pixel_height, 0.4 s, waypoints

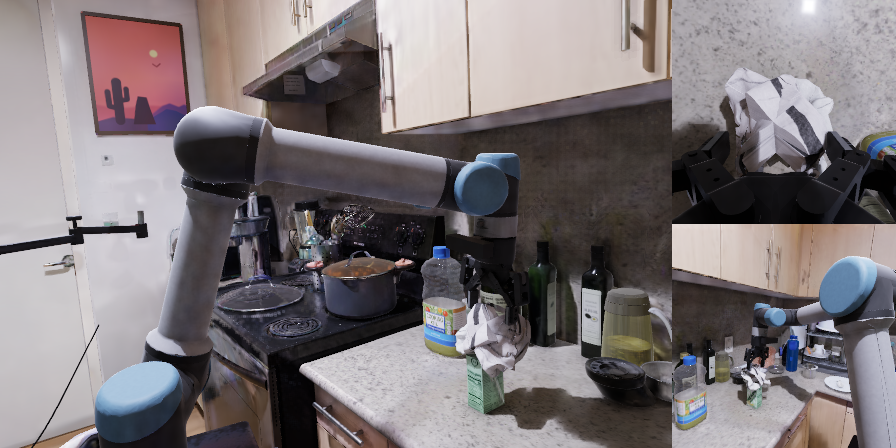R 281 280 791, -4 100 9, -46 -9 88, 85. Camera 473, -1 11 99, 100 7 0

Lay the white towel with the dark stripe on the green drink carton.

R491303211500500500501
